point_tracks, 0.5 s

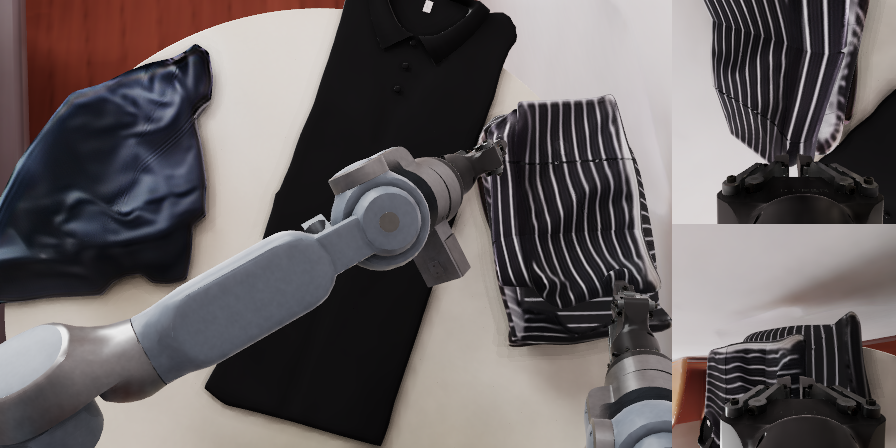R 328 73 990, 17 -43 89, 4 90 43, 10. L 201 -95 1054, 54 -32 78, -73 28 62, 10. Camera 1074, 0 -36 -93
0: (634.1, 345.5, 0.884)
1: (620.8, 276.2, 0.983)
2: (618.2, 298.6, 0.996)
10: (457.5, 173.2, 0.960)
11: (488.9, 150.6, 1.063)
12: (509.5, 142.3, 1.044)

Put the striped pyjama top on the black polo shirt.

0: (563.3, 309.6, 0.897)
1: (556.3, 248.5, 0.999)
2: (555.0, 263.6, 1.008)
10: (395.3, 139.4, 0.973)
11: (434.7, 118.9, 1.074)
12: (447.7, 113.0, 1.061)
